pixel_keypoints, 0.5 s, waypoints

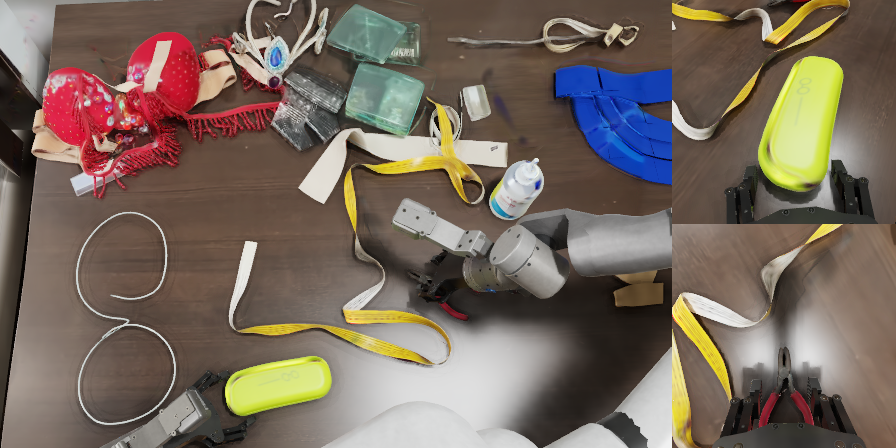R 144 77 1110, -34 12 93, 49 -83 29, 43. L -149 259 1084, 71 -27 65, 55 79 -26, 71. Camera 1125, 0 -32 -95

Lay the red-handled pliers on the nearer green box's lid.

R628578533583606532597565528 L315830481403814482371730483
